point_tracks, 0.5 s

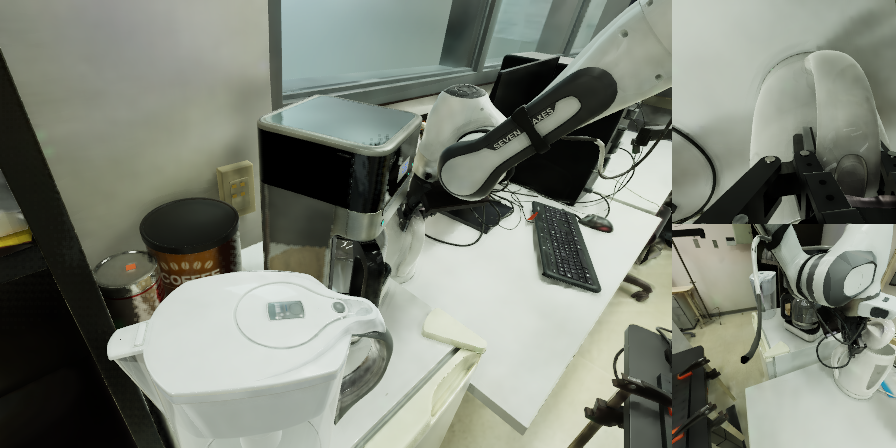R 180 3 859, -12 69 71, -95 13 -29, 33. Camera 650, 7 -83 -55
0: (425.8, 187.0, 0.774)
1: (420.4, 223.8, 0.867)
2: (400.9, 226.5, 0.852)

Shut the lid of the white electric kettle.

0: (425.3, 188.2, 0.776)
1: (425.0, 224.2, 0.872)
2: (395.7, 228.5, 0.850)
